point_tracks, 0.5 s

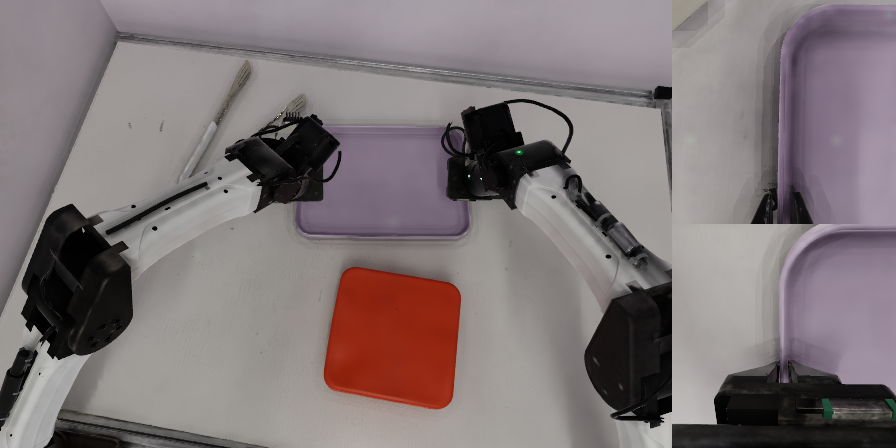R 231 -75 821, 1 -3 100, -100 -1 1, 6. L -68 -78 826, 3 -10 99, 100 1 -3, 6. Camera 758, -1 -37 -93
0: (486.9, 177.0, 0.701)
1: (473.1, 182.1, 0.821)
2: (458.4, 182.0, 0.821)
10: (289.7, 180.9, 0.707)
11: (305.5, 180.3, 0.826)
12: (291.0, 180.2, 0.827)

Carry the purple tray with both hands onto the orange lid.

0: (514.7, 164.5, 0.591)
1: (493.4, 172.0, 0.711)
2: (480.3, 171.7, 0.712)
10: (277.3, 164.5, 0.601)
11: (295.8, 166.1, 0.720)
12: (283.0, 165.9, 0.720)
